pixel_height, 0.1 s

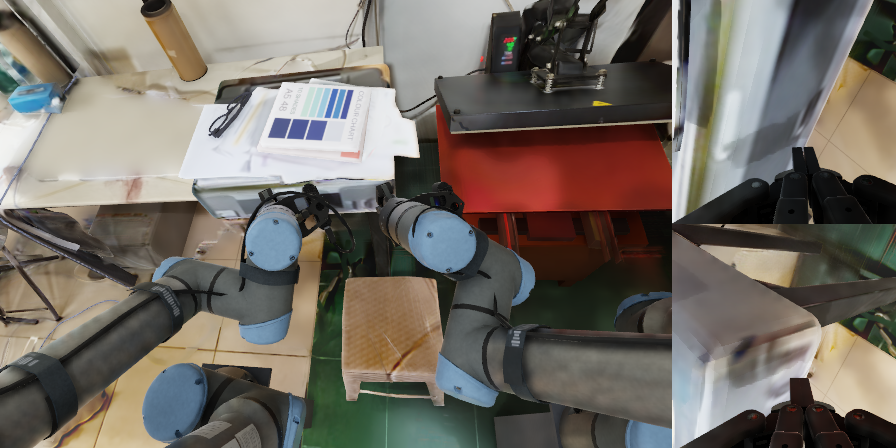R -3 666 396, -25 74 63, 22 68 -70, 1. L -226 663 401, -24 76 60, 31 65 -69, 2. Camera 936, -13 87 48, 99 15 0

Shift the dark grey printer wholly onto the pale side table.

R381208271501497498499 L279213273501500502499
